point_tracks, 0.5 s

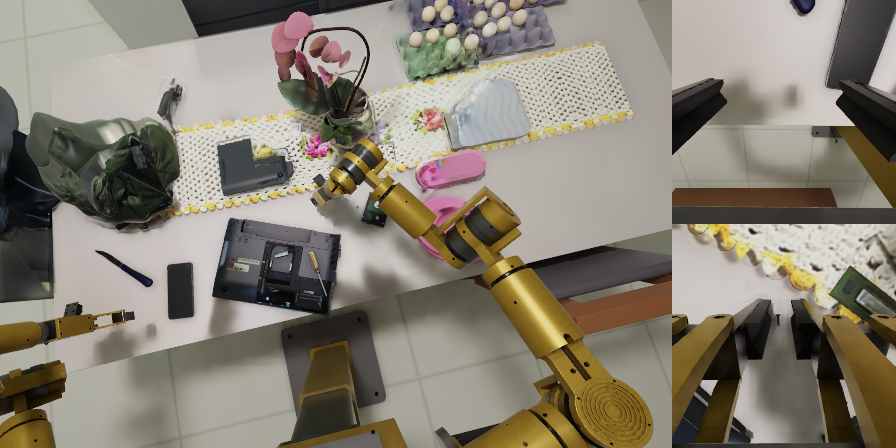R -42 -89 1068, -15 -1 99, 78 -61 11, 18. L -577 250 888, 2 17 99, 97 -24 2, 91. Camera 1052, 0 -19 -98
0: (327.4, 192.0, 0.950)
1: (317.8, 199.0, 1.066)
2: (327.4, 191.7, 1.071)
10: (78.7, 326.4, 0.770)
11: (134.9, 315.3, 0.889)
12: (92.6, 325.7, 0.887)

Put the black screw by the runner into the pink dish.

0: (327.4, 192.2, 0.952)
1: (317.6, 199.4, 1.068)
2: (327.5, 191.7, 1.073)
10: (77.6, 326.0, 0.769)
11: (133.9, 314.9, 0.889)
12: (91.7, 325.3, 0.886)
